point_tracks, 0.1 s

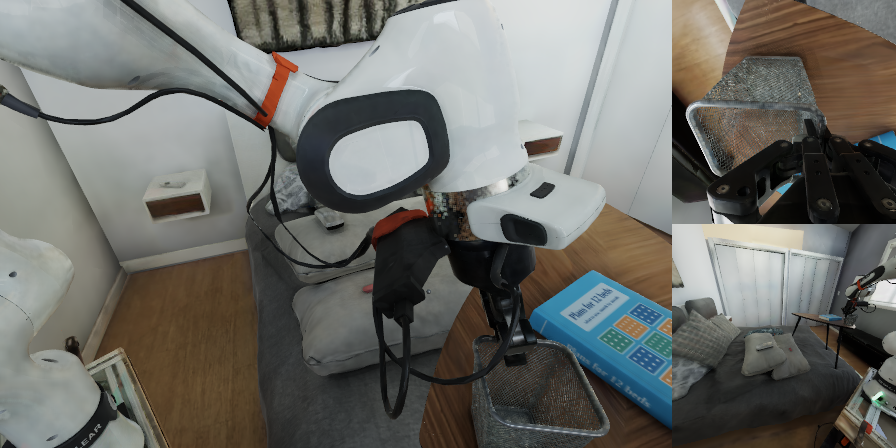R 193 139 387, 35 86 38, 14 -45 88, 7. Camera 393, -6 -85 -52
0: (491.8, 261.7, 0.342)
1: (515.9, 360.6, 0.375)
2: (508.5, 341.9, 0.399)

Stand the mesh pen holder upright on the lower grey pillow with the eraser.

0: (497.2, 265.1, 0.336)
1: (520.1, 362.9, 0.373)
2: (514.1, 348.3, 0.391)
